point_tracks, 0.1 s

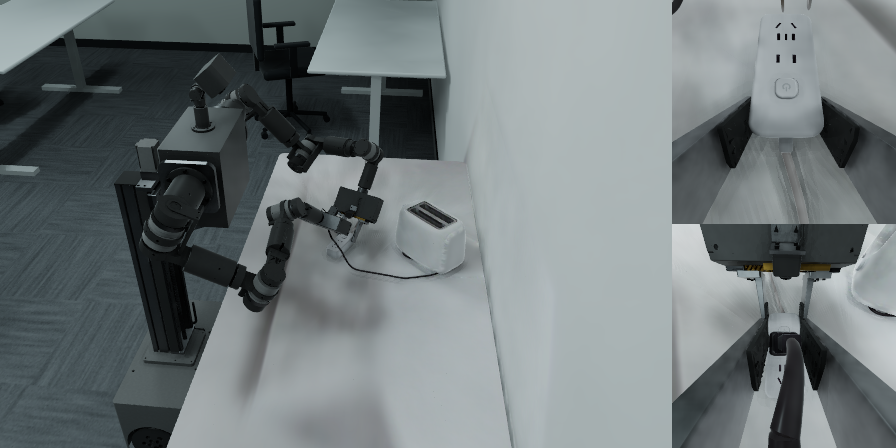R 8 11 2041, 39 20 90, 85 29 -44, 25. L 38 43 2117, -33 94 -3, -86 -29 42, 49. Camera 1262, 0 -83 -56
0: (323.6, 220.0, 1.934)
1: (332.6, 225.4, 2.051)
2: (344.0, 229.3, 2.032)
10: (358.4, 203.8, 2.121)
11: (338.4, 233.5, 2.132)
12: (355.6, 239.4, 2.103)

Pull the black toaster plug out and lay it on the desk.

0: (322.4, 217.2, 1.924)
1: (334.9, 223.9, 2.036)
2: (340.0, 225.6, 2.027)
10: (358.4, 200.7, 2.114)
11: (339.7, 231.0, 2.124)
12: (354.2, 236.0, 2.100)
